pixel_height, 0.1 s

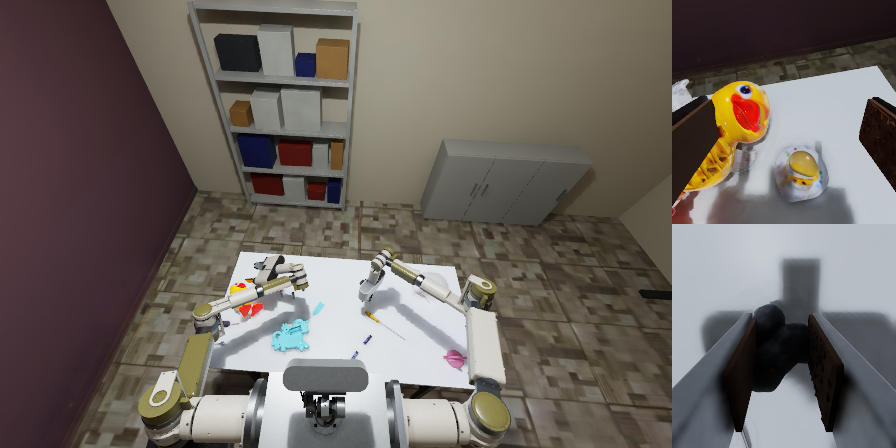R 189 1260 606, 0 100 2, 67 -1 74, 25. L -364 1167 676, -78 58 24, 30 0 96, 80. Camera 1317, 2 76 65, 100 -2 0

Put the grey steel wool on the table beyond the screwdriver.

R369298029498502500485 L253272152501501500499
